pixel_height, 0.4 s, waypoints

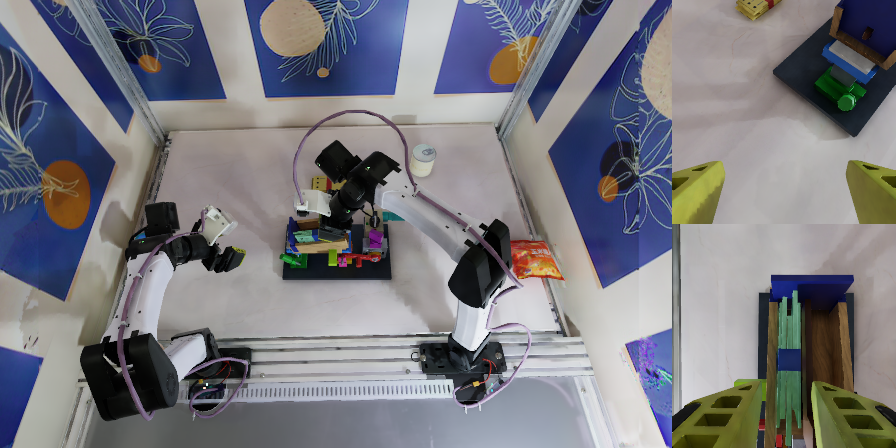R -45 748 429, -46 89 0, 1 0 100, 28. L -271 806 423, 54 69 48, 67 -1 -74, 74. Camera 949, -2 86 51, 100 2 0

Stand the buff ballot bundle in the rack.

R321227201501500502499 L233243143500500500501
